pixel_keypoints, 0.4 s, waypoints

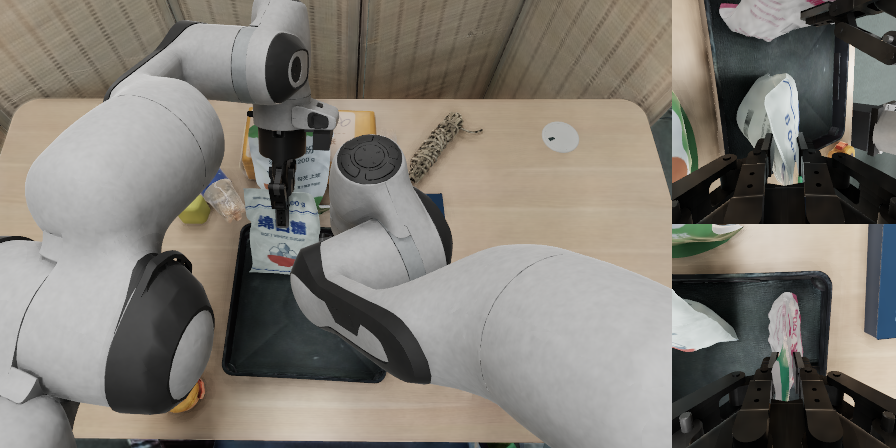R 37 59 814, 1 39 92, 100 5 -3, 13. L -89 -18 827, -3 89 45, -6 45 -89, 19. Camera 884, 0 -39 -92

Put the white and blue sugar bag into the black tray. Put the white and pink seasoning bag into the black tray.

R526512500517551500529552501 L446383499446489509448481489
